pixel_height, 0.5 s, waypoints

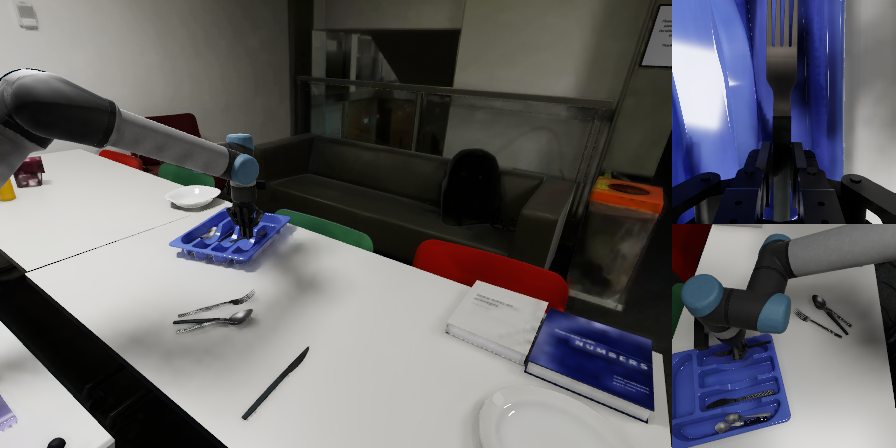R -266 534 1086, 3 99 -12, 92 -7 -38, 11. Camera 616, 1 41 91, 100 -3 0

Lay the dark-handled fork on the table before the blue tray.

R242223120501500499489
